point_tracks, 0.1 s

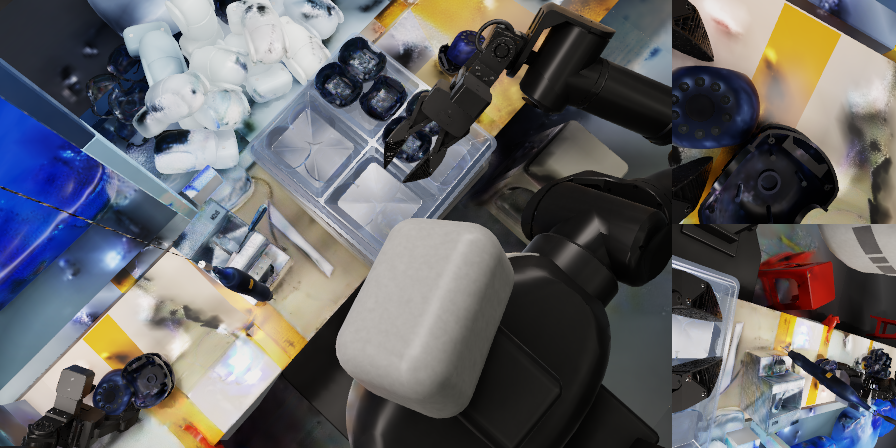R 105 -91 852, -53 65 54, -81 -59 -8, 35. L -463 359 1054, 10 -7 99, 95 32 -7, 92. Camera 1112, 0 -18 -98
0: (442.5, 116.7, 0.787)
1: (410.3, 180.2, 0.854)
2: (384.6, 161.1, 0.850)
10: (83.6, 419.3, 0.935)
11: (142.1, 402.1, 1.050)
12: (93.7, 384.1, 1.058)

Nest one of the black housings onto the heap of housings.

0: (442.6, 116.8, 0.787)
1: (410.4, 180.4, 0.854)
2: (384.4, 161.0, 0.850)
10: (83.3, 419.3, 0.935)
11: (141.0, 401.9, 1.050)
12: (93.9, 384.4, 1.058)
